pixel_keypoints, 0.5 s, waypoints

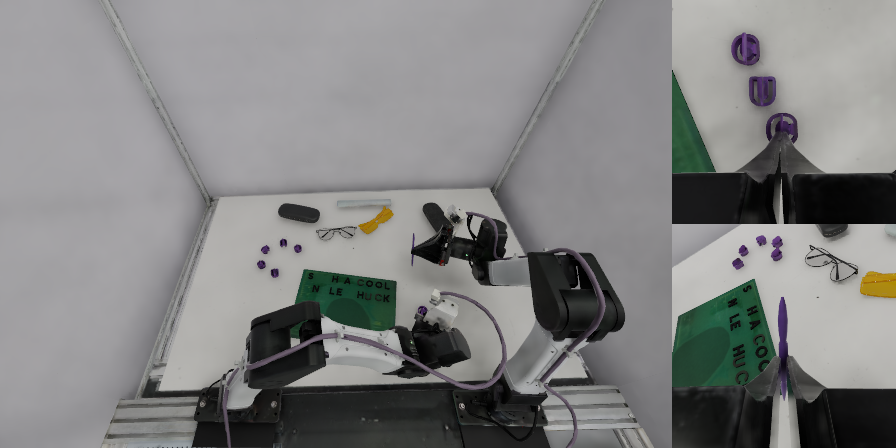R 231 72 834, -92 -21 33, 40 -45 80, 6. L 236 290 757, 44 -9 90, 85 37 -38, 1. Camera 825, -3 -65 -76

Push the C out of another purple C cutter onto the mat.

R624553500579540504581535496 L580704523590671523585668519
